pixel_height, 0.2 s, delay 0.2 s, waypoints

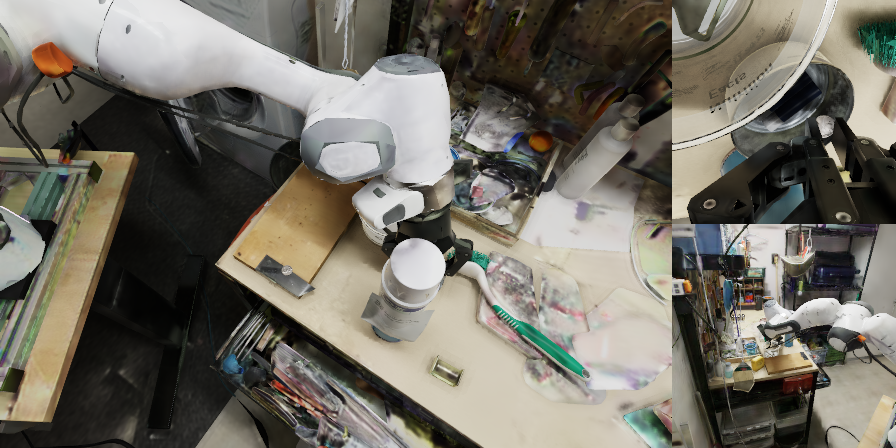R 148 610 208, 21 89 -41, 92 -33 -23, 16. Camera 651, 0 89 45, 100 0 0

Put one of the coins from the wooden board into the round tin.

R431282044500499500487
